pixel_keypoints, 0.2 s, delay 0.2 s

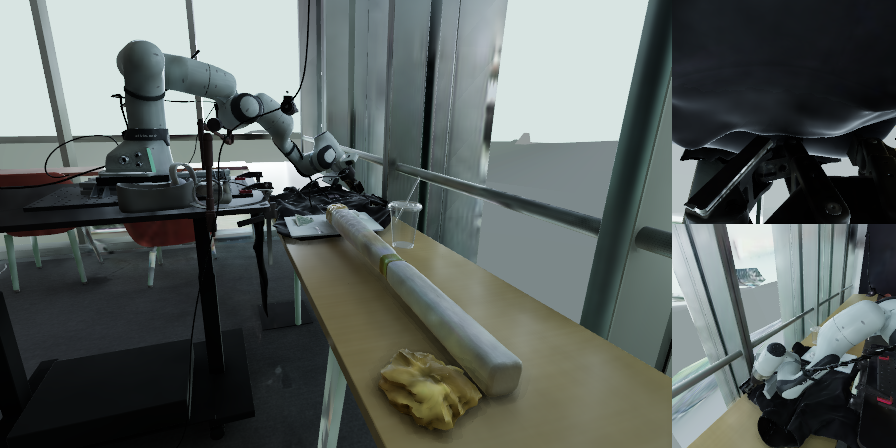R 120 -133 1705, 54 73 42, -35 -25 90, 38. Camera 372, 0 -96 -28

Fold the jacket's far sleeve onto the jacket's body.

R511428502526458513524457493
